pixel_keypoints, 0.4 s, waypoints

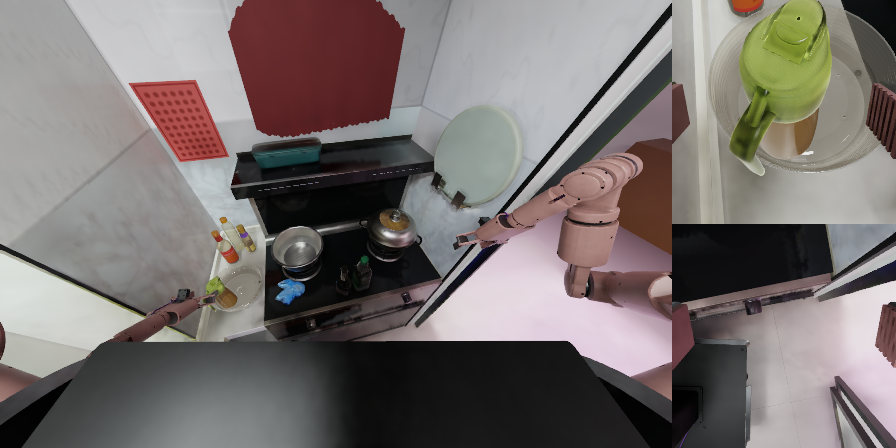R 438 76 626, 0 44 90, 100 -4 2, 81. L -495 262 713, -5 -2 100, 100 -5 5, 80. Base. Camera 904, 0 -69 -72

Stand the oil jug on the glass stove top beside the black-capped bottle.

R658512500616535500646533500 L361610598395591582368593583 B500500500
